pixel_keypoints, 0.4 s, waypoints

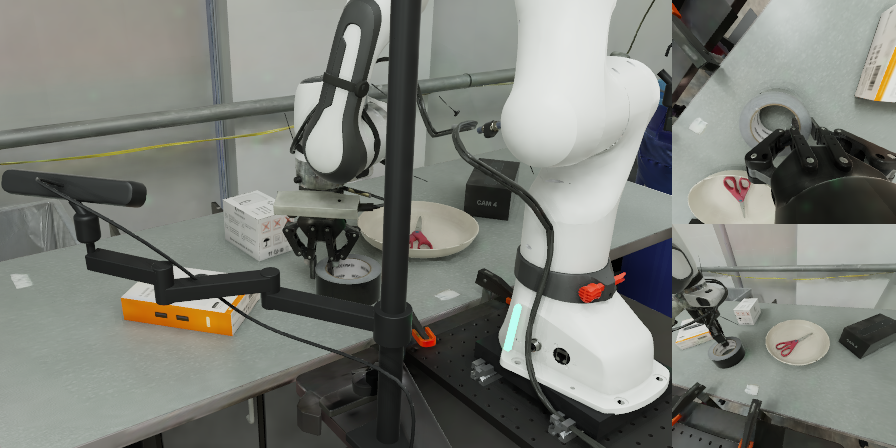R -25 84 1196, 0 91 41, -99 -6 15, 23. Camera 601, 0 -91 -41

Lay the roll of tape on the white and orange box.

R476450485484545486473545484
